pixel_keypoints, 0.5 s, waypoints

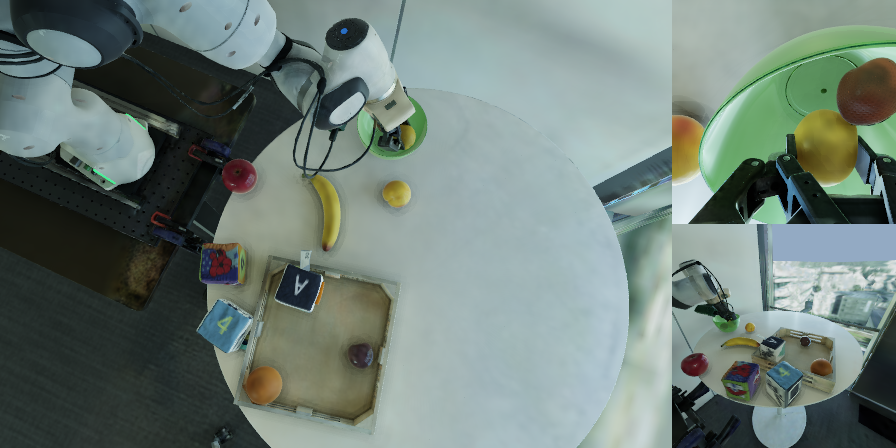R 149 -198 999, 39 30 87, 27 -94 20, 49. Camera 977, 0 -21 -98

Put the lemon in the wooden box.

R539300421554359433558340425
